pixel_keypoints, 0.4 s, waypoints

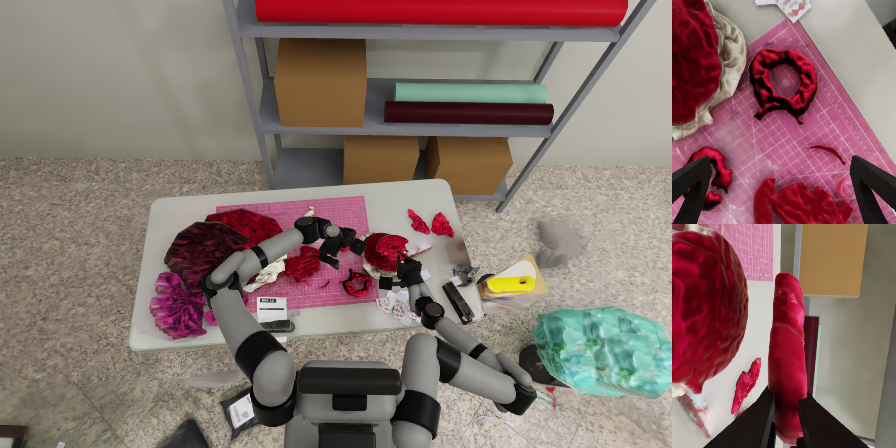R 216 109 1318, -28 -65 70, -4 -72 -69, 10. L 23 106 1287, 30 62 72, -50 75 -44, 89. Camera 1344, 0 -49 -87

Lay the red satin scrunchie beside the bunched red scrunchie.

R599580525597547527598540534 L514533525519582529526535534
